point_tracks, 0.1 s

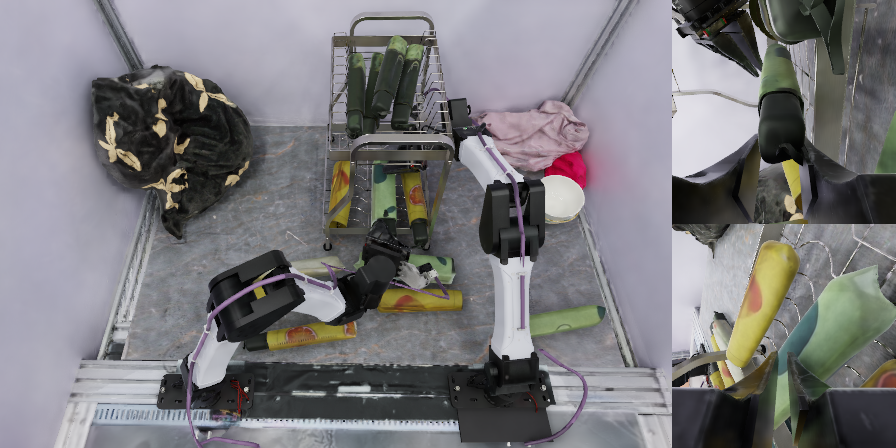R 132 -142 1066, -86 5 51, 51 8 86, 7. L 106 12 983, 41 -68 61, -1 66 75, 29. Camera 962, -2 -51 -86
0: (435.0, 161.5, 1.005)
1: (386.1, 166.3, 1.054)
2: (390.5, 168.5, 1.077)
10: (362.4, 267.6, 0.910)
11: (380.5, 236.1, 1.001)
12: (382.5, 222.3, 0.965)

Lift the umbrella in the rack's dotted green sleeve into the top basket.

0: (433.5, 168.5, 1.023)
1: (386.4, 174.6, 1.078)
2: (391.5, 177.1, 1.101)
10: (361.5, 272.4, 0.902)
11: (380.6, 236.2, 0.982)
12: (381.4, 230.6, 0.967)
